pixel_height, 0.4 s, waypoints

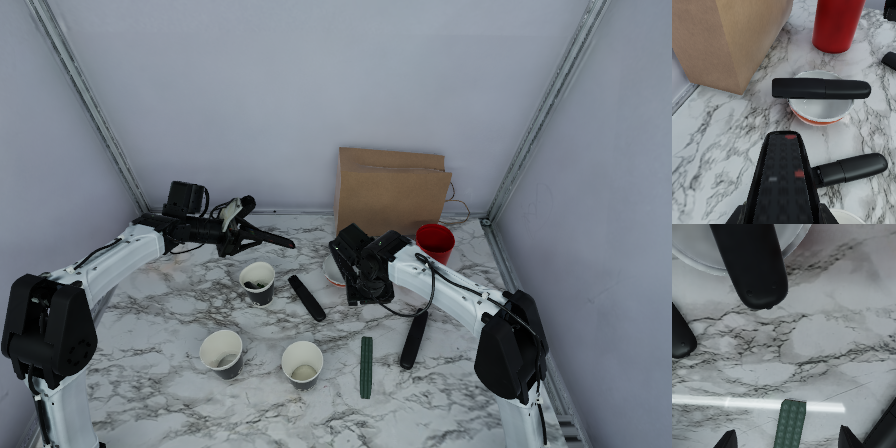R 87 732 446, -2 97 23, 100 0 9, 49. L -180 652 565, 80 50 32, 38 -2 -92, 35. Camera 853, 2 73 68, 100 -2 0

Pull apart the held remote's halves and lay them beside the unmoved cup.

R371332086474519499501 L250251089509506493496
